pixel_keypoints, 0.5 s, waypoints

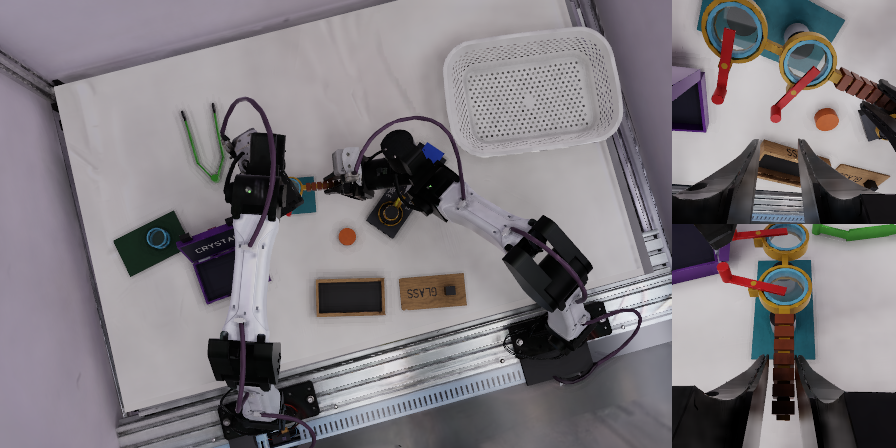R -15 -77 1234, -95 11 30, -8 -99 11, 15. L -99 -35 1181, -3 -9 100, 86 -51 -2, 27. Camera 1322, 0 -9 -100

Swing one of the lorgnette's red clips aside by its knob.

R552428500493448501491434499 L447477513458466512440485511
